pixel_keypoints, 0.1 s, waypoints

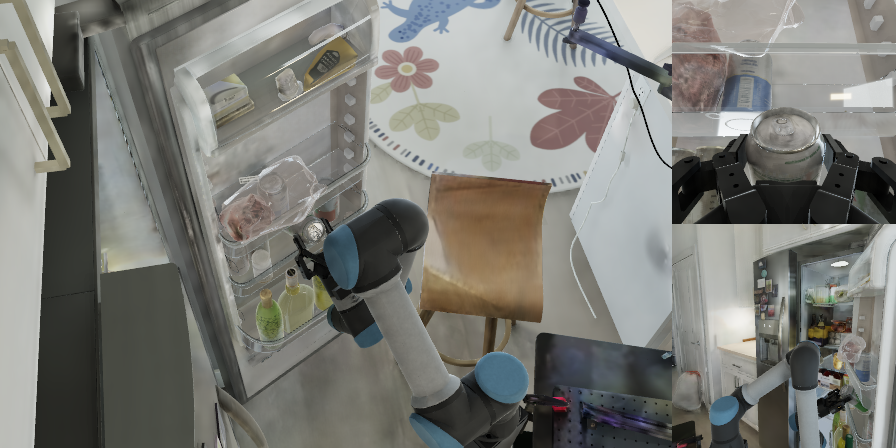R -58 16 1850, -48 -86 -16, 79 -51 34, 62. Camera 2588, 0 -55 -84

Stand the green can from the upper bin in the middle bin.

R495561490459506517473493510
